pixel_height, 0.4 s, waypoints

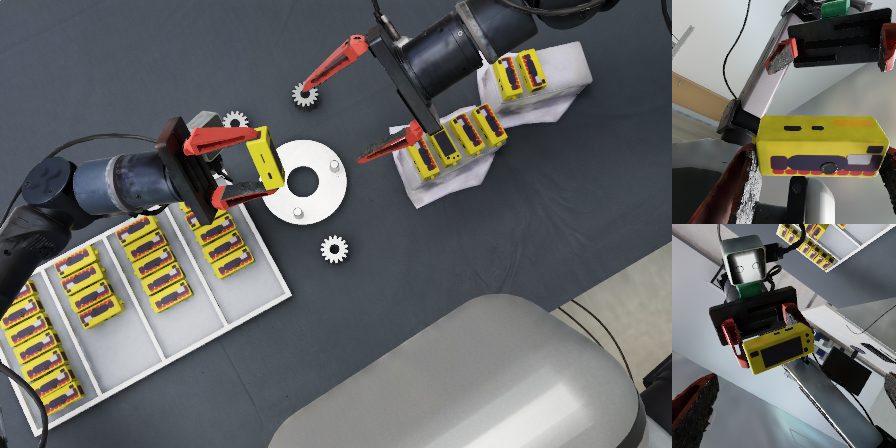R 7 558 202, -81 41 -41, 58 53 -62, 85. L -78 574 162, 96 -27 7, -26 -76 59, 60. Camera 919, 0 98 18, 100 0 0

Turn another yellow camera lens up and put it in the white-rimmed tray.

R351115372500504495501 L245163359502503516487
